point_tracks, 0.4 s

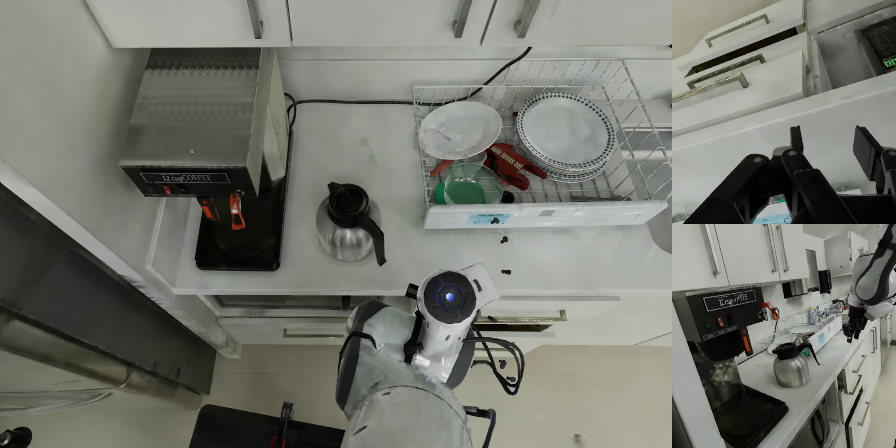R 217 166 898, 19 21 96, -91 -32 25, 43. Camera 1023, -1 -45 -89
0: (442.9, 301.8, 0.783)
1: (455.0, 309.3, 0.890)
2: (425.3, 298.2, 0.906)

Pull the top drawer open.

0: (487.1, 317.2, 0.813)
1: (488.2, 322.2, 0.925)
2: (461.2, 307.1, 0.936)
